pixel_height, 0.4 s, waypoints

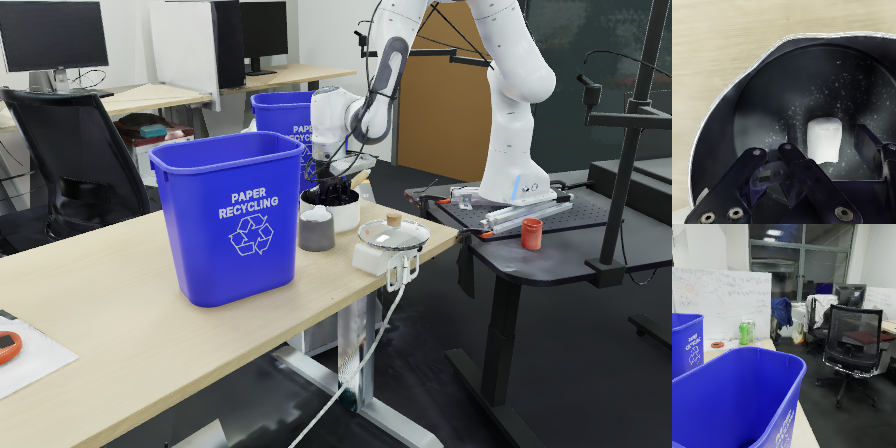R -17 571 1379, 2 100 -2, -74 0 -68, 52. Camera 593, 0 40 92, 100 1 0

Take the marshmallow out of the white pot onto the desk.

R330217020502498503456
